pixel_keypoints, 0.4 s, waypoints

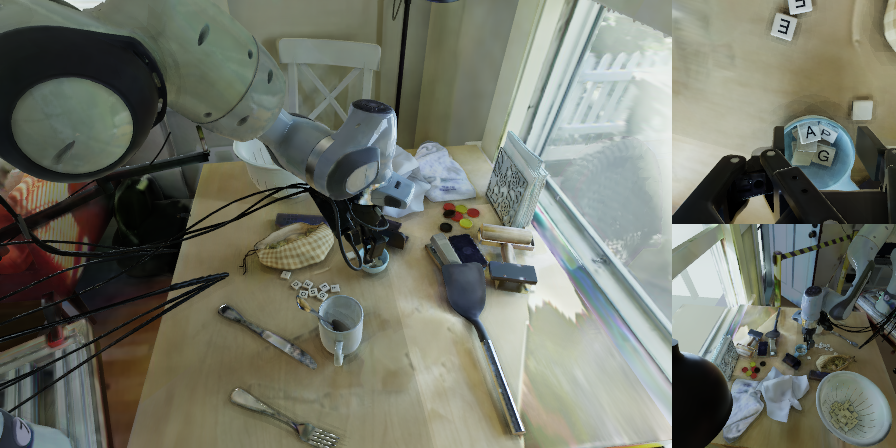R 58 60 853, 0 73 69, -41 -62 66, 56. Camera 694, -2 -73 -68

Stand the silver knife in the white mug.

R444502426447584432455545435
